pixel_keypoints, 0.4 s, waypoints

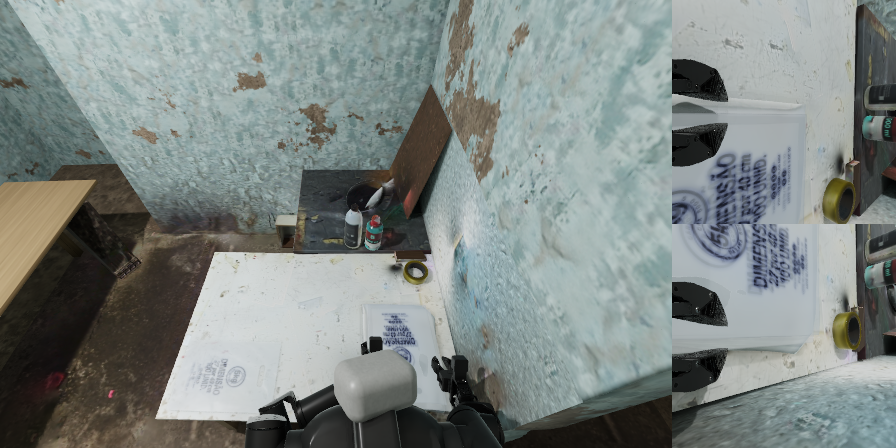R 420 547 1229, 2 -15 99, 100 1 -2, 25. L 143 503 1271, 2 -14 99, 100 1 -2, 24. Camera 1353, 0 -67 -75

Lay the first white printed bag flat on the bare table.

R611725518595697516606698517 L537698520540674518528674519
